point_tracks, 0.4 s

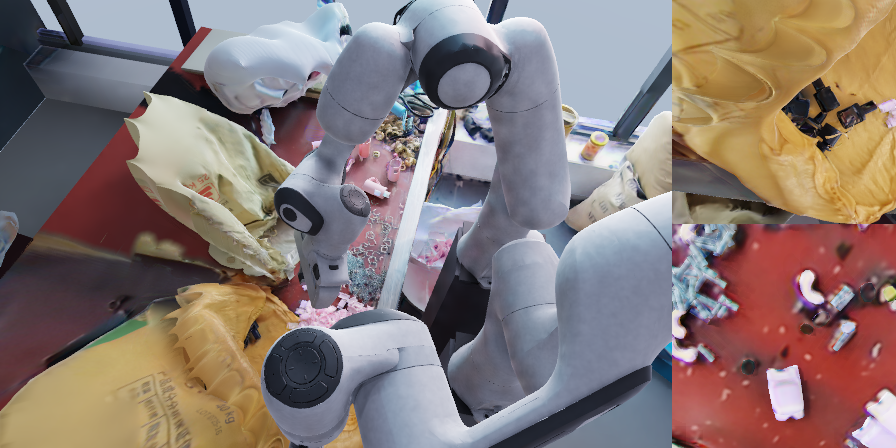R -74 121 1056, -39 59 71, 26 81 -53, 0. L -27 276 643, 0 54 84, 19 -83 53, 78. Camera 1002, 0 -54 -84
0: (322.9, 248.5, 0.971)
1: (302.4, 273.7, 1.061)
2: (304.3, 281.4, 1.051)
10: (312.1, 405.5, 0.542)
11: (323.2, 387.7, 0.669)
12: (308.4, 462.7, 0.617)

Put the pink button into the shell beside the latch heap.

0: (325.1, 249.4, 0.977)
1: (302.9, 270.0, 1.074)
2: (307.9, 287.5, 1.050)
10: (312.1, 405.4, 0.542)
11: (323.2, 387.7, 0.669)
12: (308.4, 462.7, 0.617)
